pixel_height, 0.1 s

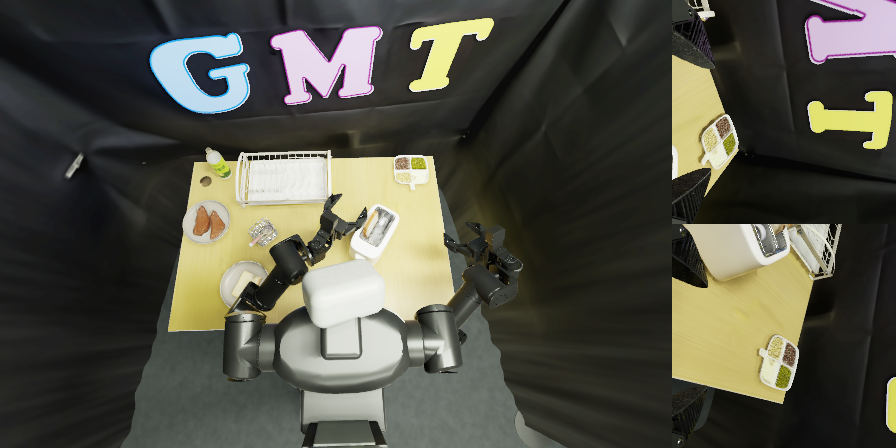R 434 1050 360, -34 57 75, 91 0 42, 92. L 61 965 437, 52 23 82, 85 -3 -53, 92. Camera 1287, -1 94 34, 100 1 0

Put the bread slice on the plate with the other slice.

L365208306496503503500
